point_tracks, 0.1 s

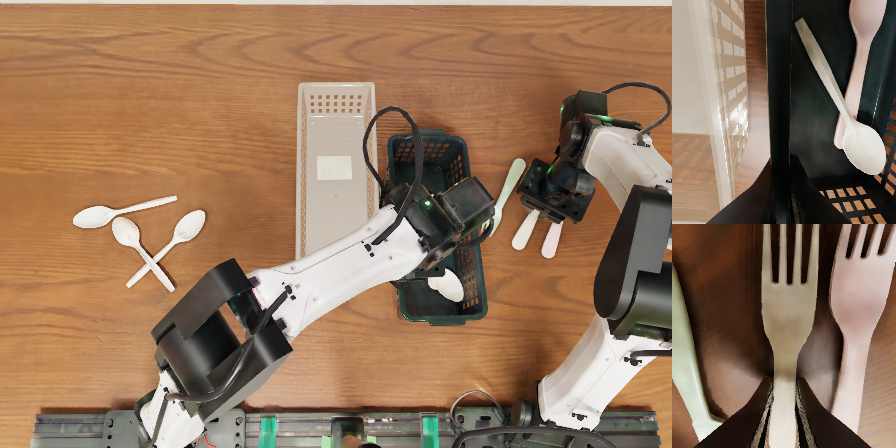R 333 -22 936, -2 34 94, 85 50 -16, 15. L 92 59 833, 1 21 98, 100 -4 0, 7. Camera 888, 1 -32 -95
0: (565.4, 181.0, 0.824)
1: (526.7, 205.7, 0.939)
2: (546.0, 216.2, 0.933)
10: (408.3, 251.0, 0.715)
11: (407.6, 263.8, 0.833)
12: (389.5, 264.5, 0.833)

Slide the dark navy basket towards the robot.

0: (565.3, 180.9, 0.824)
1: (530.9, 207.9, 0.938)
2: (541.8, 213.8, 0.935)
10: (406.5, 266.0, 0.721)
11: (404.1, 275.2, 0.839)
12: (390.7, 276.2, 0.839)
